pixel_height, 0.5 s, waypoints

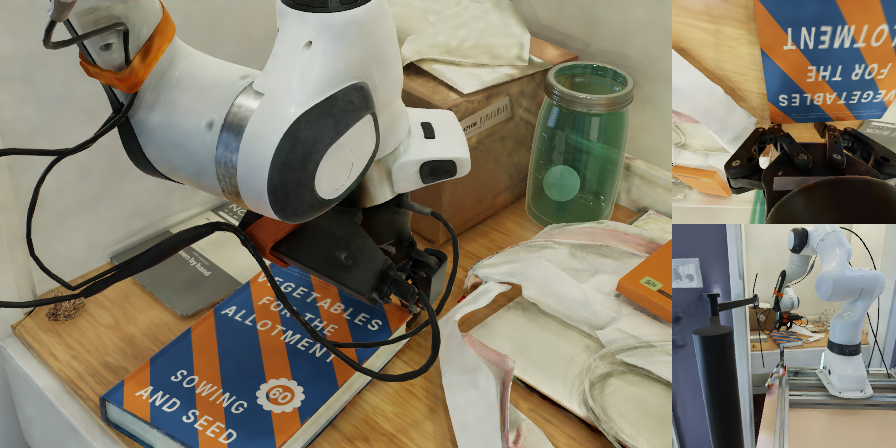R 47 562 686, 15 97 19, -79 0 62, 60. Camera 574, 0 57 82, 100 0 0

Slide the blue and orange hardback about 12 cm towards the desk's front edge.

R329331014500501500501
